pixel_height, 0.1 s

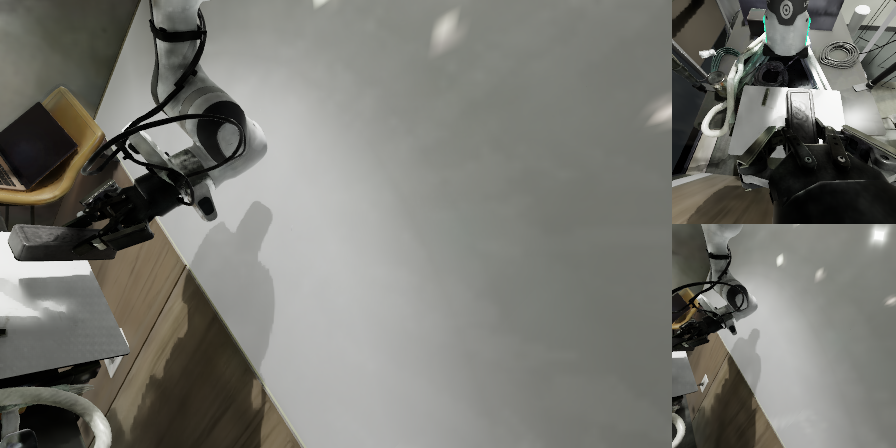R -257 356 482, -40 74 -54, -83 -3 56, 47. Camera 501, 15 24 96, 85 -53 0

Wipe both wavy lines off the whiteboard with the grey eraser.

R064257112498500499459
